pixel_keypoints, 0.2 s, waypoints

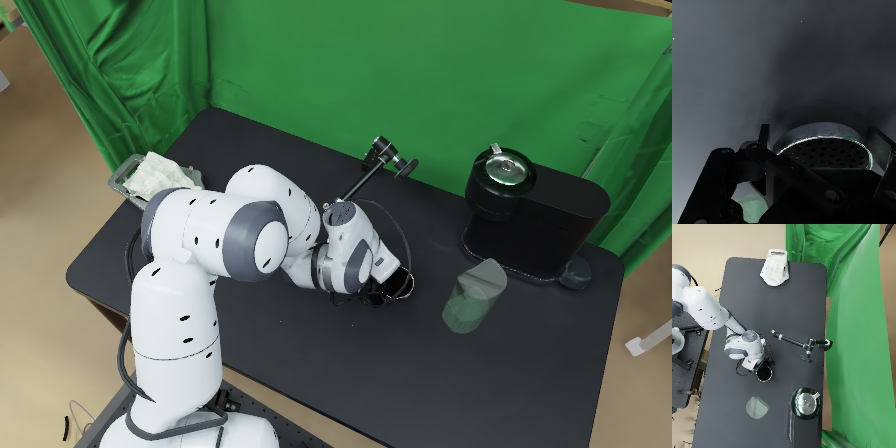R 126 155 1314, 35 52 78, 8 -84 53, 84. Camera 1203, 0 -54 -84

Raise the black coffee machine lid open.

R535559499548622499550566499
